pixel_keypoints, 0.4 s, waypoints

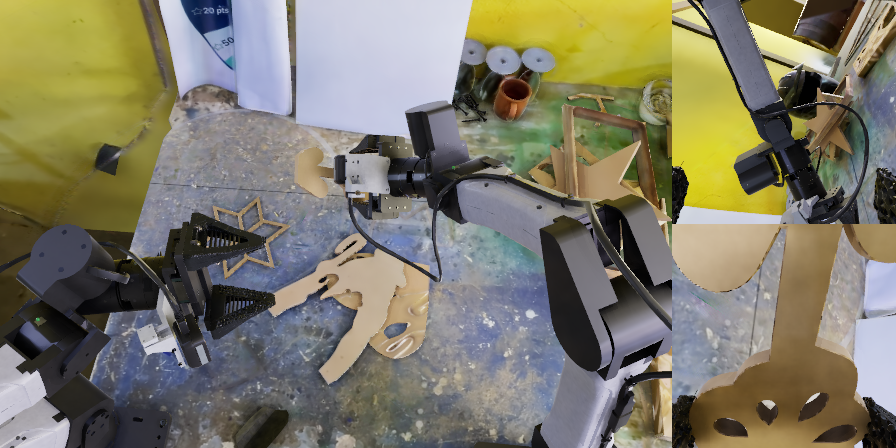R 34 -74 875, -64 -6 77, 1 -100 -7, 79. L -85 54 603, 100 -9 2, 5 73 68, 93. Camera 834, 0 -48 -88

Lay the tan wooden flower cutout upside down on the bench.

R595413526563468536557418552 L315589500430624502415517496
